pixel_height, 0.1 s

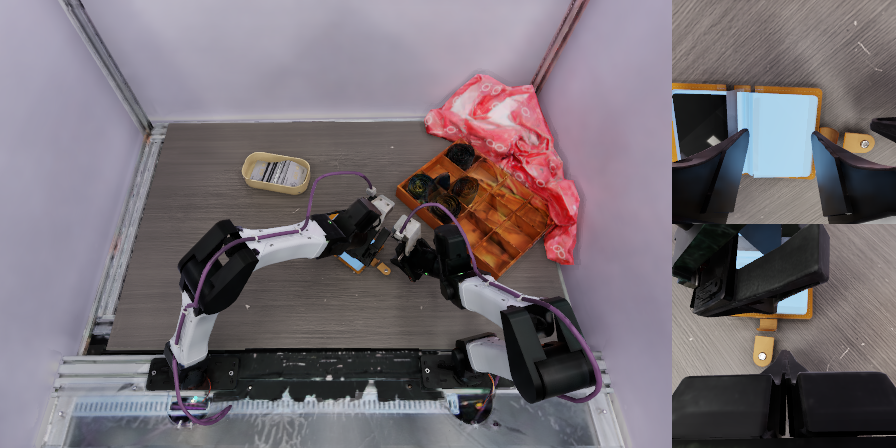R 129 928 417, -68 52 51, 60 1 80, 0. L 48 941 464, 38 80 47, 76 1 -64, 66. Camera 966, -1 87 49, 100 2 0

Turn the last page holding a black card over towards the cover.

R394260038500500500500 L361246020501500500496
